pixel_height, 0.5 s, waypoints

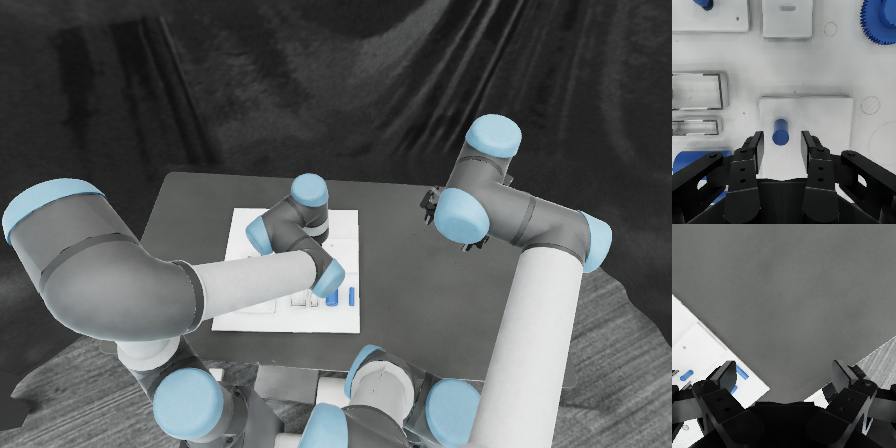R 235 722 438, -1 100 1, 73 1 -69, 85. L -54 958 517, 0 100 0, 2 0 100, 34. Camera 1032, 0 84 54, 100 0 0

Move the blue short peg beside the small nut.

R447234311 L315258055500500500490
